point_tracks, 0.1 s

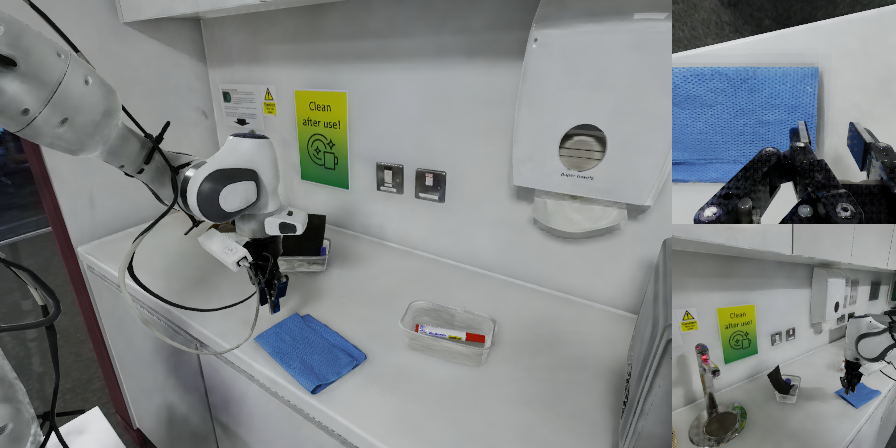R -136 163 809, 3 92 40, -65 -28 71, 37. Camera 539, -3 -92 -40
0: (263.1, 251.4, 0.762)
1: (276.9, 309.9, 0.789)
2: (262.1, 298.1, 0.829)

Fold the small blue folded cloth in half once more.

0: (264.3, 254.3, 0.763)
1: (277.9, 312.6, 0.790)
2: (263.3, 300.8, 0.830)
